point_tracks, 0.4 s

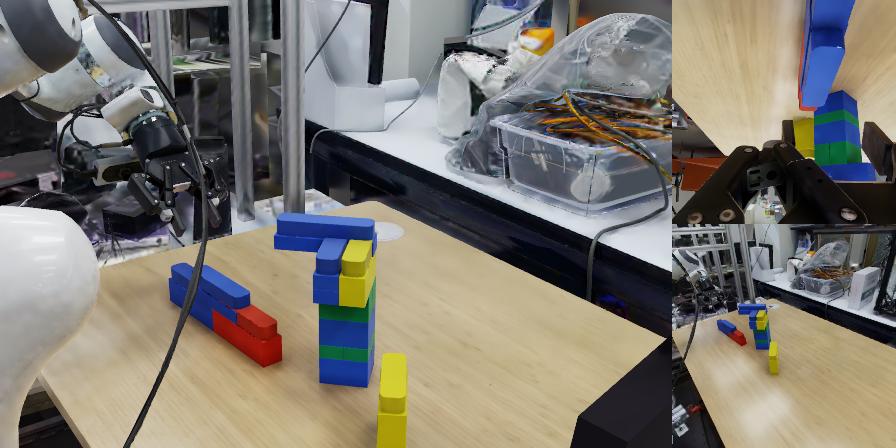R -198 -1 1196, 47 83 -31, 78 -22 59, 54. Camera 597, 0 -93 -38
0: (163.8, 155.7, 1.233)
1: (174.4, 228.9, 1.175)
2: (219.7, 217.7, 1.218)

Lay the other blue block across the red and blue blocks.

0: (163.9, 155.8, 1.233)
1: (175.3, 228.2, 1.173)
2: (220.8, 216.7, 1.216)
